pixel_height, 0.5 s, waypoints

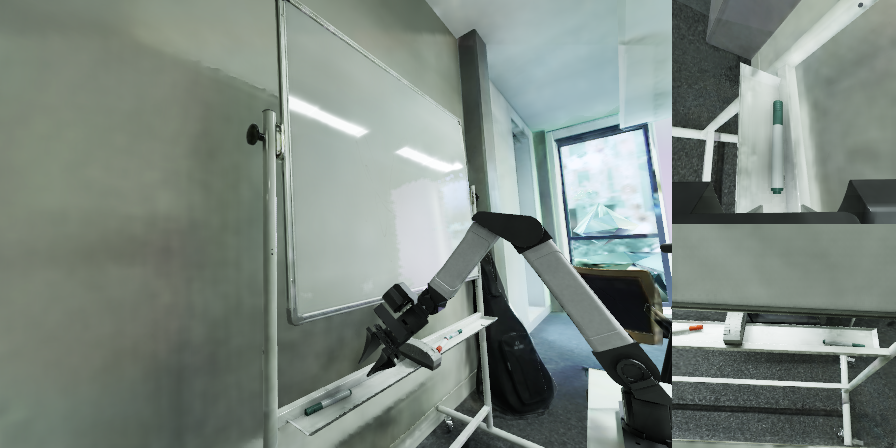R 70 303 726, -82 57 -10, -50 -60 62, 33. Camera 392, 0 -10 100, 100 3 0

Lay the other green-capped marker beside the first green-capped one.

R346392031488495501499
